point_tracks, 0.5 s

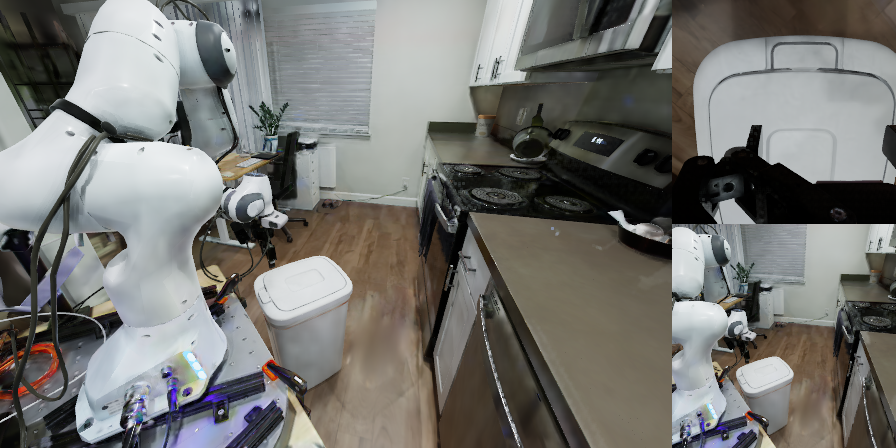R -259 144 973, 0 88 47, -51 -40 76, 87. Camera 401, 0 -89 -46
0: (264.5, 234.5, 0.917)
1: (273.0, 269.0, 0.932)
2: (264.5, 254.6, 1.013)

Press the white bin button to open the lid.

0: (259.5, 247.8, 0.930)
1: (264.4, 278.0, 0.964)
2: (260.5, 270.5, 1.004)
